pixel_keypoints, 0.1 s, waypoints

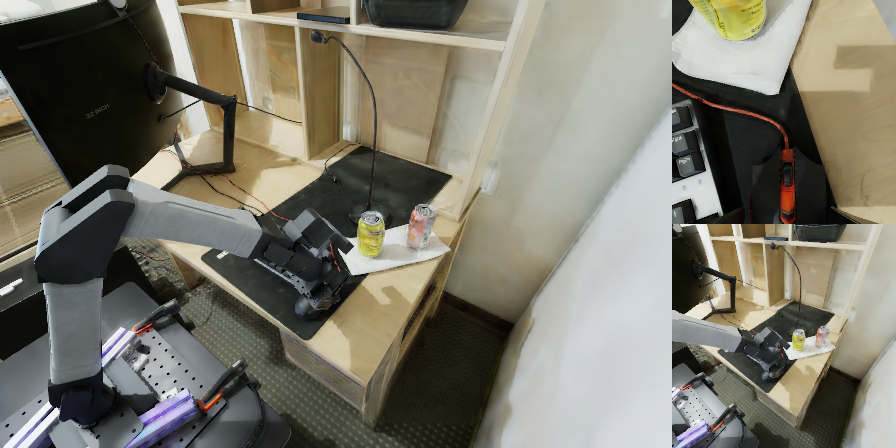R -45 166 723, 43 45 79, 58 53 -62, 74. Camera 633, -1 -75 -66

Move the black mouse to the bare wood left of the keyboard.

R455589513469592514492635510
